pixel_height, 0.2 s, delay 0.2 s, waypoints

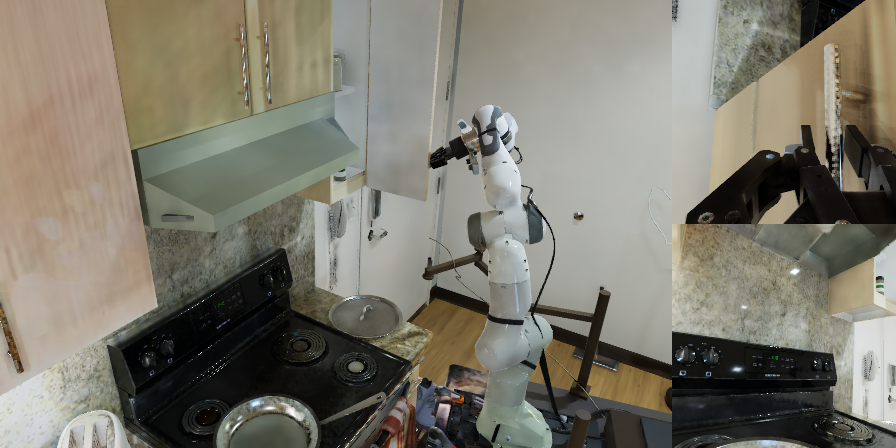R 322 639 1843, -85 51 10, -11 1 -99, 29. Camera 1340, 0 43 90, 100 0 0

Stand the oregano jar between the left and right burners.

R429166700499502501501
